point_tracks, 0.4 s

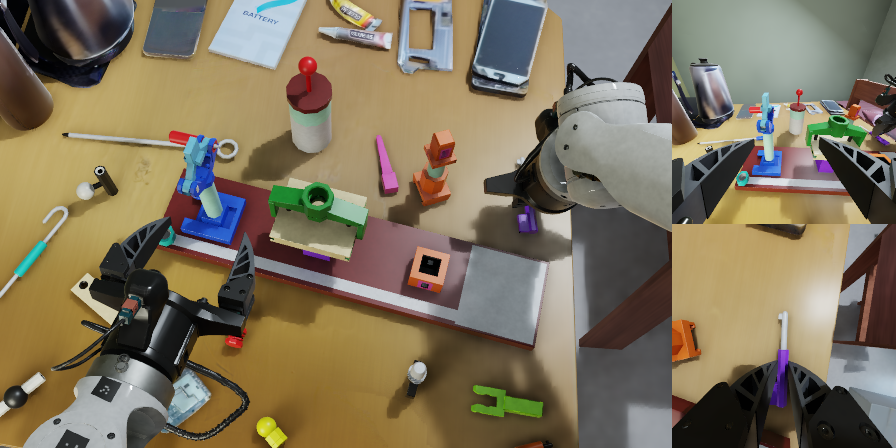R 246 -26 908, -1 16 99, 100 -4 1, 11. L -135 13 729, 24 -73 63, 97 21 -13, 90. Camera 834, 0 -41 -91
0: (560.6, 183.0, 0.789)
1: (518.4, 204.2, 0.908)
2: (542.9, 203.3, 0.908)
10: (155.7, 335.1, 0.653)
11: (254.8, 248.4, 0.722)
12: (152.5, 225.3, 0.736)

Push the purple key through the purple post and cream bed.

0: (565.9, 188.9, 0.754)
1: (518.8, 203.1, 0.872)
2: (534.8, 202.9, 0.874)
10: (181.3, 365.3, 0.641)
11: (269.1, 276.5, 0.707)
12: (219.5, 259.7, 0.722)
